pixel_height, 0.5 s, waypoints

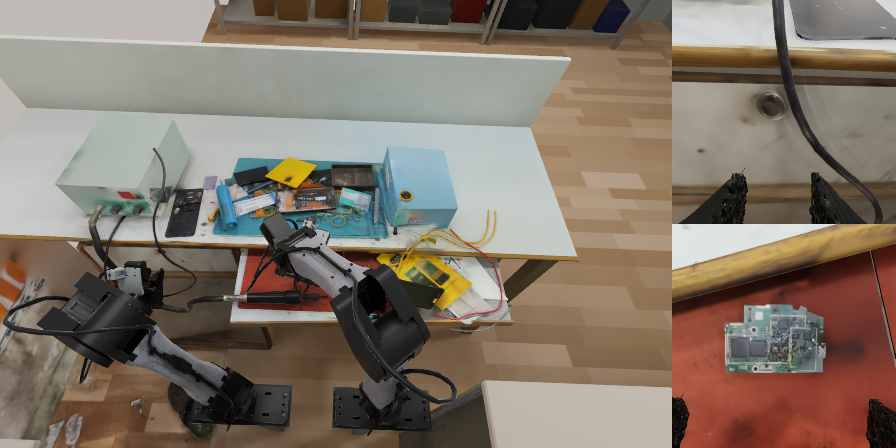R -46 817 380, 12 95 30, 95 -2 -30, 90. L -446 856 390, 7 36 93, 100 -4 -6, 33. Camera 874, 2 84 54, 100 -2 0

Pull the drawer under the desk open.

R313272022502499502499 L157258019502497503499
